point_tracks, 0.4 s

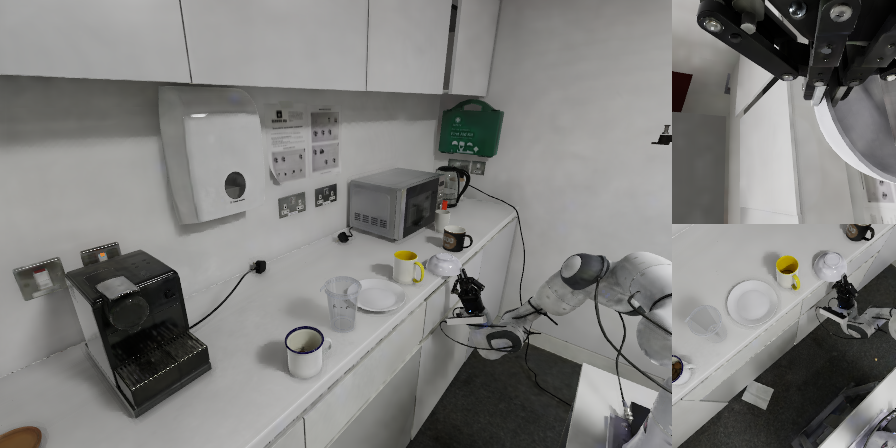R 464 175 1211, -36 -93 -5, -71 24 67, 8. Camera 601, 0 -94 -35
0: (471.2, 300.5, 1.217)
1: (463.9, 270.4, 1.202)
2: (456.8, 271.4, 1.221)

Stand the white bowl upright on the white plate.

0: (481.2, 293.4, 1.184)
1: (472.6, 262.6, 1.172)
2: (467.2, 263.5, 1.185)
